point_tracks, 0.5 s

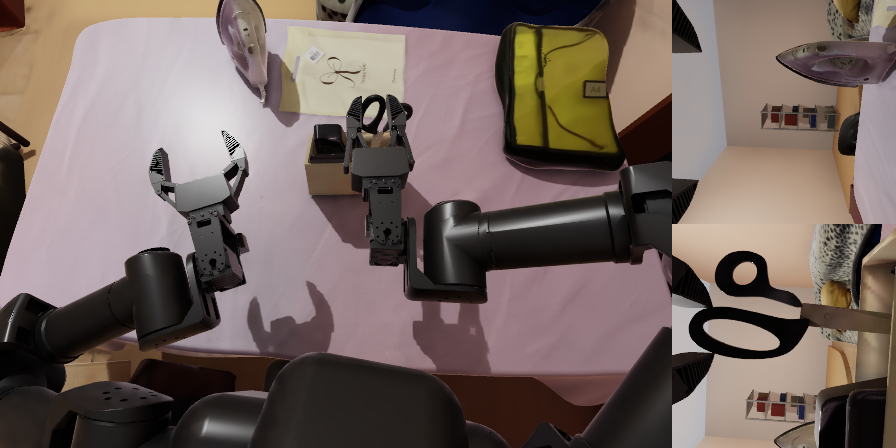R 60 -189 630, -2 -93 37, -100 4 5, 37. L -233 -145 647, -31 -90 31, -95 30 -8, 94. Camera 852, 0 -29 -96
0: (378.7, 171.3, 0.586)
1: (392.6, 103.0, 0.629)
2: (356.0, 105.0, 0.631)
10: (207.5, 199.9, 0.610)
11: (157.0, 144.4, 0.642)
12: (226.5, 124.7, 0.652)

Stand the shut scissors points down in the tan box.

0: (375.9, 178.9, 0.614)
1: (378.2, 113.9, 0.658)
2: (366.0, 114.5, 0.659)
10: (207.4, 199.9, 0.610)
11: (157.0, 144.4, 0.642)
12: (226.5, 124.8, 0.652)
